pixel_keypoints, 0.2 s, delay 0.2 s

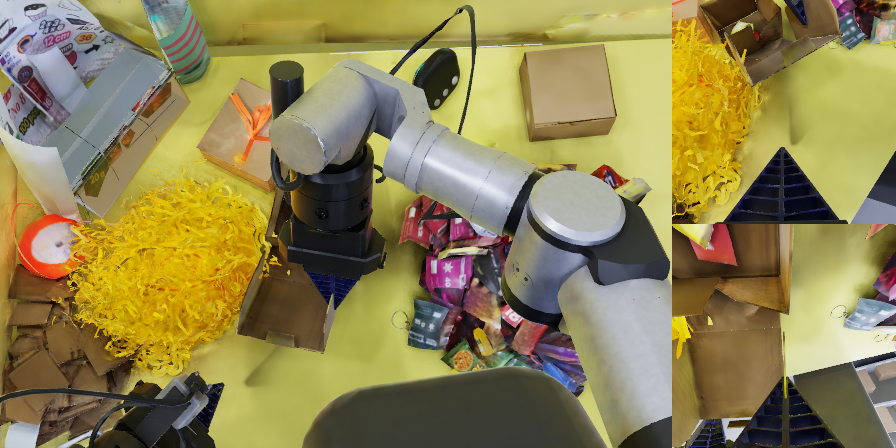R -2 93 1036, 1 67 74, 98 16 -15, 2. L -143 200 1032, 51 -39 77, 73 67 -14, 0. Camera 1122, 0 -20 -98

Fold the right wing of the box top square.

R497518500492612500505615500 L359816521419730521407714520
